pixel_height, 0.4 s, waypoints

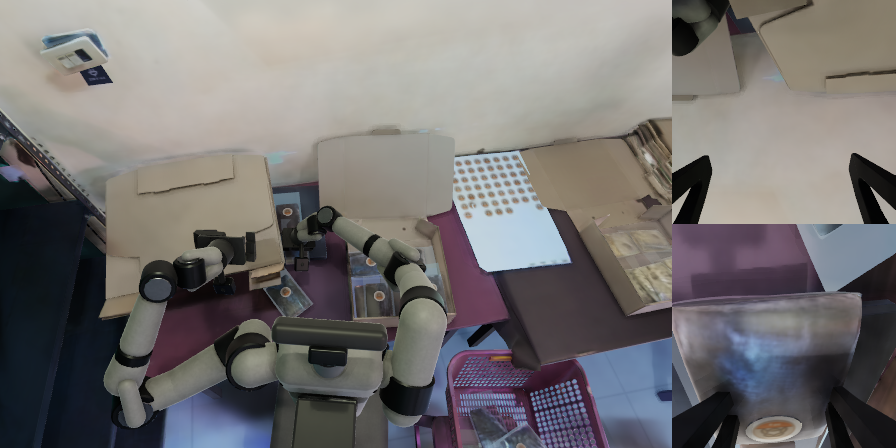R -135 1206 635, -31 94 12, -94 -29 -15, 50. L -237 848 479, 8 61 79, -100 4 7, 89. Camera 1263, 1 86 52, 100 -1 0

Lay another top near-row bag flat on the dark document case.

R292242060500502499496
